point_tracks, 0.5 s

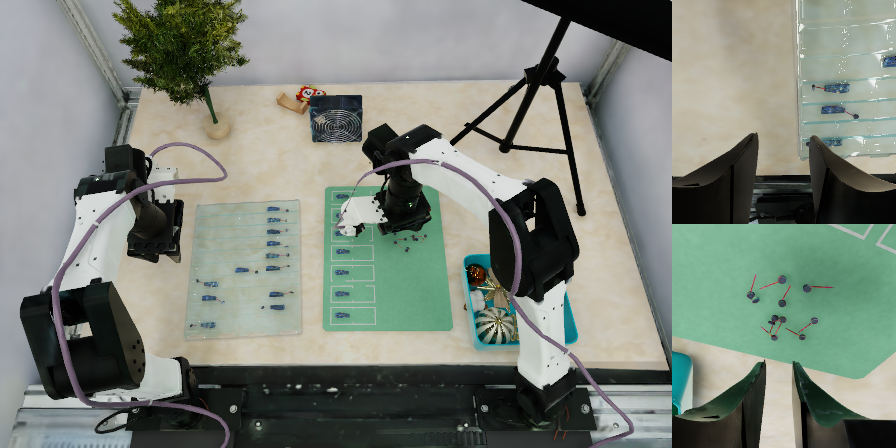R 150 -1 1014, -1 51 86, -35 -81 48, 18. L -314 55 948, 3 26 97, 100 -1 -3, 40. Camera 959, -2 -49 -87
0: (421.5, 188.5, 0.912)
1: (416.1, 231.2, 1.005)
2: (407.9, 215.5, 1.024)
10: (140.3, 238.8, 0.832)
11: (182.2, 253.7, 0.947)
12: (150.3, 253.9, 0.949)

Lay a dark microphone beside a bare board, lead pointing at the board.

0: (412.6, 193.1, 0.917)
1: (406.5, 234.7, 1.012)
2: (400.6, 218.6, 1.030)
10: (140.3, 238.7, 0.832)
11: (182.0, 253.6, 0.947)
12: (150.4, 253.8, 0.949)
